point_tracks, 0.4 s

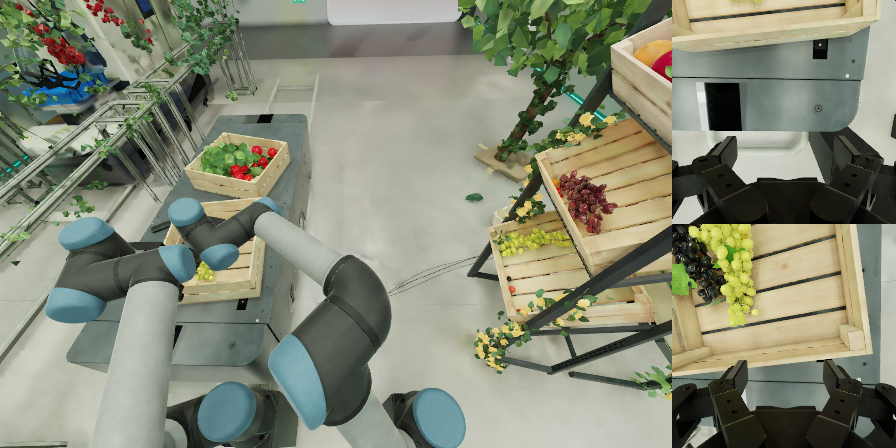R -413 125 863, -17 54 82, 98 18 8, 67. L -478 206 720, 4 66 75, 100 -2 -4, 85. Camera 978, -3 -65 -76
0: (203.1, 244.2, 0.764)
1: (198.8, 259.1, 0.859)
2: (225.5, 263.6, 0.866)
10: (137.7, 276.2, 0.629)
11: (182.8, 297.8, 0.717)
12: (146.2, 298.1, 0.722)

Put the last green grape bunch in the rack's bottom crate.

0: (200.3, 242.0, 0.780)
1: (196.2, 256.7, 0.875)
2: (222.4, 261.4, 0.882)
10: (137.8, 276.2, 0.629)
11: (182.8, 297.8, 0.718)
12: (146.2, 298.1, 0.722)
